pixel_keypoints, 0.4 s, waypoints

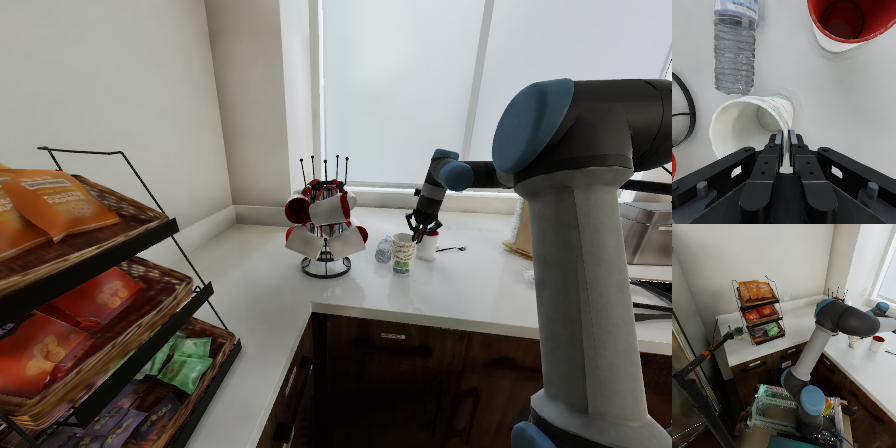R 283 49 932, -20 91 37, 96 25 -9, 6. Camera 504, 0 -94 -34

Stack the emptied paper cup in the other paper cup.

R592474501576520501585523500
